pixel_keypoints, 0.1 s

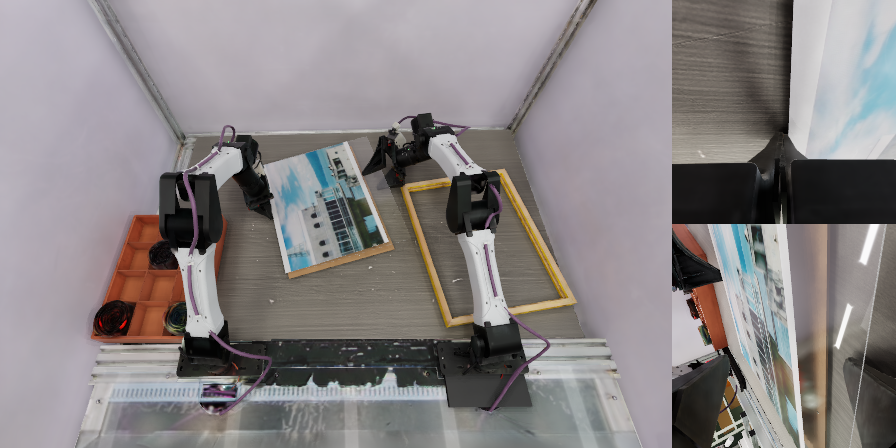R 113 -139 1009, -84 22 49, 54 37 76, 86. L -197 -30 999, 22 45 86, 93 -36 -5, 0. Camera 859, -2 -50 -87

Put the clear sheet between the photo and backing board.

R573417503527423502546450505
